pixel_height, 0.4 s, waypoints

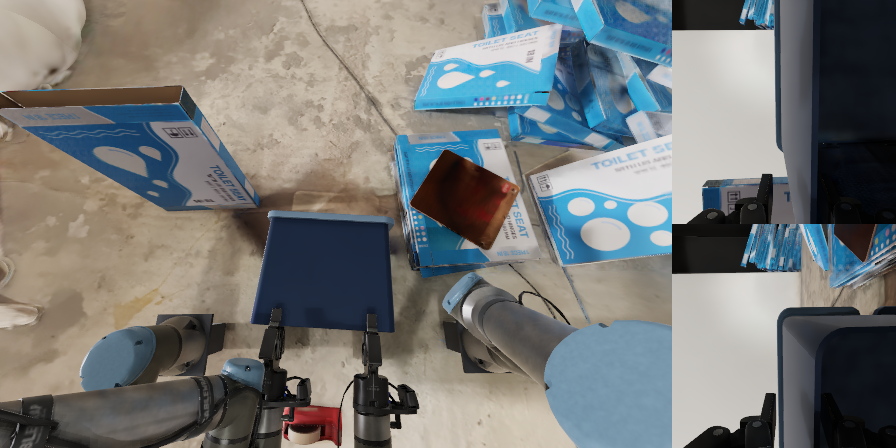R 84 614 -27, 5 9 99, 0 100 -9, 35. L -136 614 -15, 5 8 100, 0 100 -8, 35. Camera 968, 0 94 33, 100 0 0

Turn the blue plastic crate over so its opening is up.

R371316360499500500465 L278311359499500500465
